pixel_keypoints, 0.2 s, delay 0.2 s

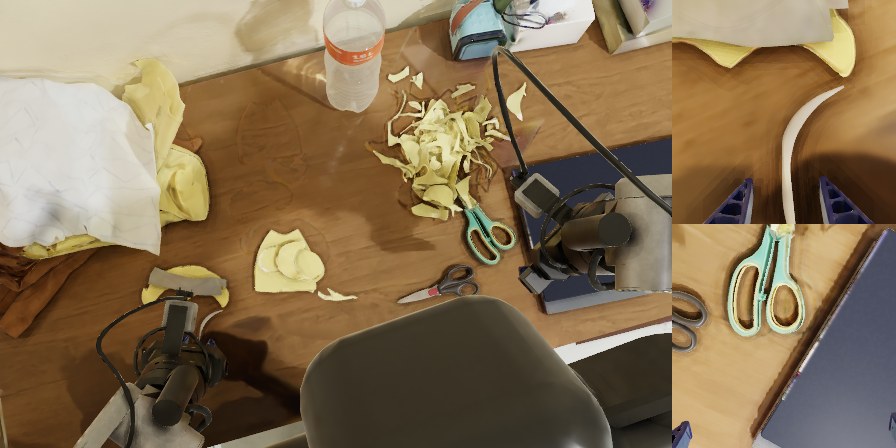R 303 29 1052, -14 3 99, 72 -68 12, 102. L -217 184 1157, 5 -28 96, 99 11 -2, 36. Camera 1183, 0 -18 -98

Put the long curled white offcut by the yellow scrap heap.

R750530500680576500739485500 L345728500370675500357673500
